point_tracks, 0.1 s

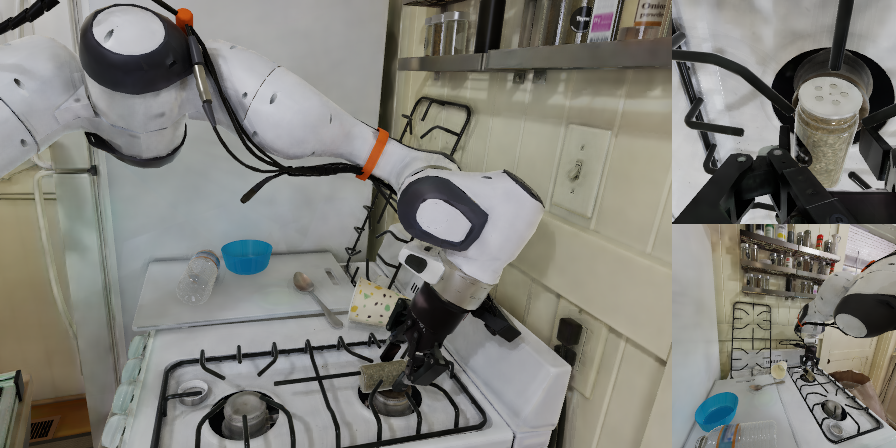R 90 231 695, -43 81 39, 24 52 -82, 53. Camera 458, 5 -95 -32
0: (432.9, 315.2, 0.648)
1: (385.7, 353.5, 0.725)
2: (401.6, 390.3, 0.665)

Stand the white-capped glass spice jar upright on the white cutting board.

0: (434.6, 316.2, 0.650)
1: (387.3, 354.7, 0.726)
2: (403.4, 391.5, 0.665)
